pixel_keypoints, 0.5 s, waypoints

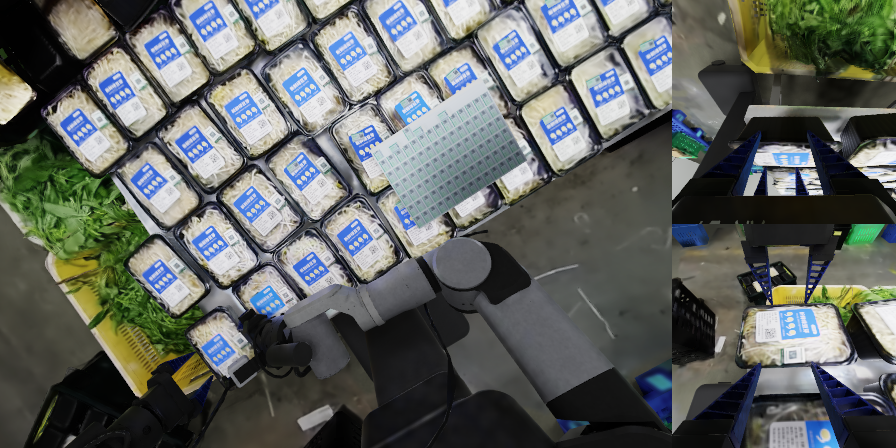R -199 269 786, -62 34 71, -56 -82 -9, 72. L -320 338 808, 29 -31 91, -56 -82 -10, 70. Camera 828, 0 12 -99

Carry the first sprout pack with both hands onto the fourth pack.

R444658516429688515408646515 L336761525361684522382723521
